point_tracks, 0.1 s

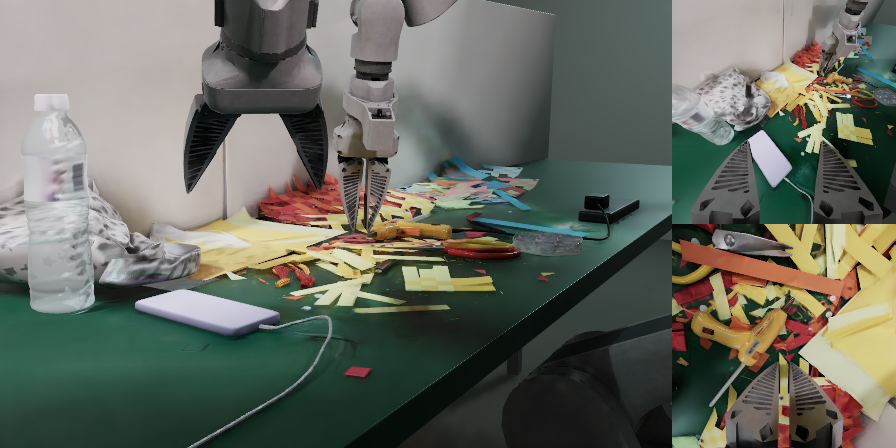R 40 -5 1253, -7 93 36, -98 0 -18, 15. L -82 -46 766, -12 64 76, 98 -3 19, 119. Camera 239, 0 -98 -18
0: (366.0, 151.3, 1.209)
1: (370.4, 221.3, 1.256)
2: (349.6, 221.2, 1.249)
10: (260.3, 86.4, 0.675)
11: (322.1, 177.0, 0.779)
12: (184.7, 180.0, 0.753)

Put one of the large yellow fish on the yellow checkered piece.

0: (366.8, 138.2, 1.209)
1: (366.4, 208.6, 1.254)
2: (354.6, 208.5, 1.251)
10: (260.2, 86.4, 0.675)
11: (322.1, 177.0, 0.779)
12: (184.8, 180.1, 0.753)
